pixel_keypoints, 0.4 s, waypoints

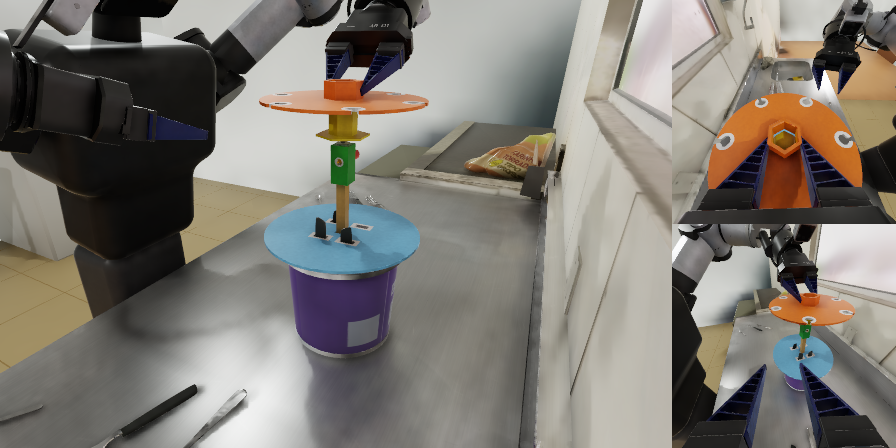R -167 -106 442, 64 -6 76, 75 27 -61, 50. L 13 -179 512, -37 76 -54, -91 -18 37, 45. Camera 424, 0 -91 -41

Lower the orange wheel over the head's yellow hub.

R228334501336354503370366497 L539232504504301488518303521
